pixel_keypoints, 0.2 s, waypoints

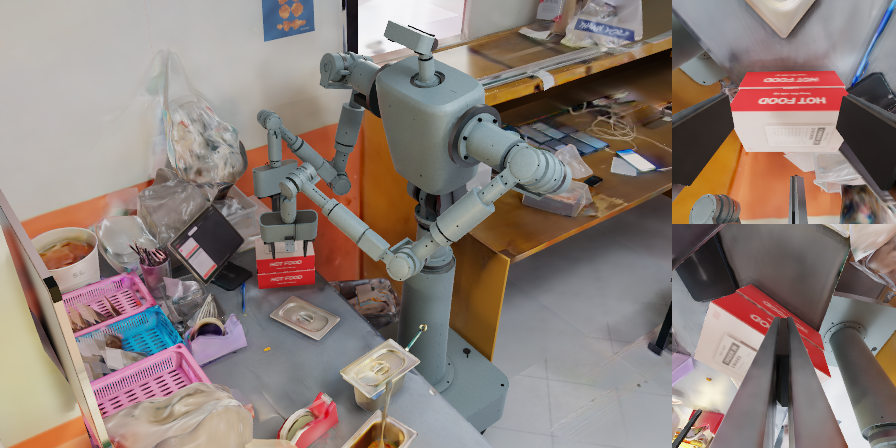R -185 -20 2126, 0 92 39, 73 -27 63, 0. L -137 82 1964, -5 56 82, -99 6 -10, 83. Camera 1348, 0 -83 -56

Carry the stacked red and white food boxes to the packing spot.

R441437501441491502445488502 L452504506436539506468536506
